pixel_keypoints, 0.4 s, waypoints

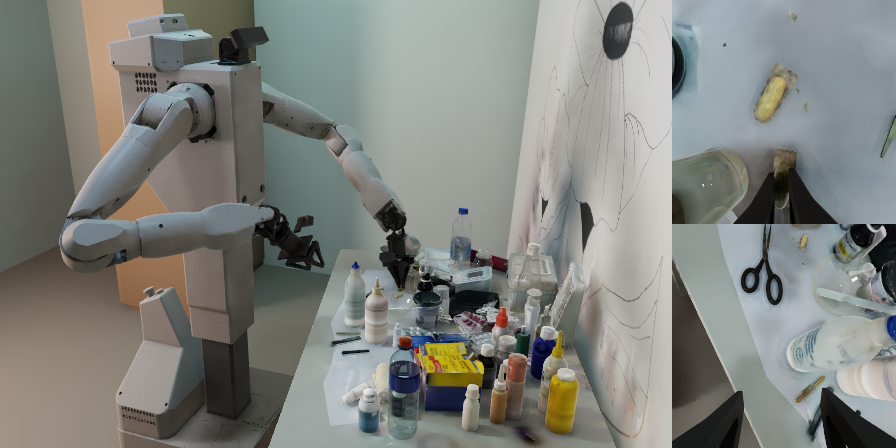R -60 114 1750, 59 58 56, 76 -14 -64, 47. L 207 194 2008, 10 99 -13, -89 14 44, 9. Camera 886, 0 -94 -34

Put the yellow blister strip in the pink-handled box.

R452525500469563501489559498 L555521497556577497562577499
